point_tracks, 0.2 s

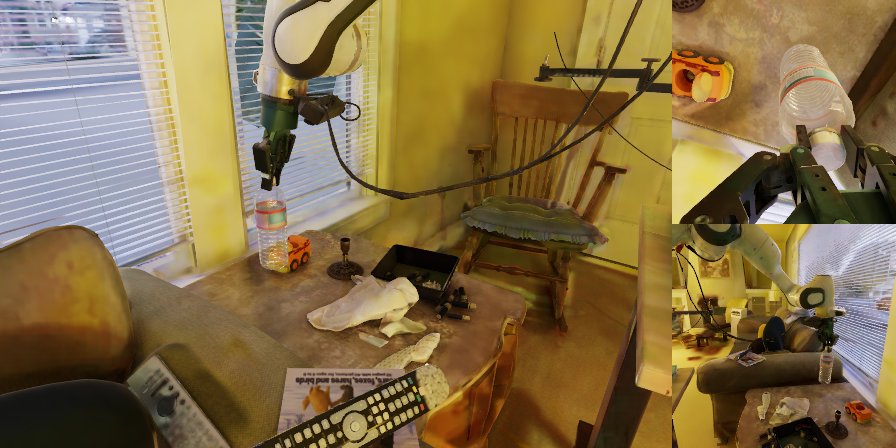R -129 -84 831, -19 88 44, -31 37 -88, 29. Camera 544, -1 -91 -40
0: (278.5, 121.5, 0.779)
1: (276.2, 178.1, 0.853)
2: (265.1, 185.1, 0.809)

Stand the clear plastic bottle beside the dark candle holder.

0: (282.9, 116.8, 0.772)
1: (277.6, 175.9, 0.835)
2: (273.1, 178.9, 0.817)
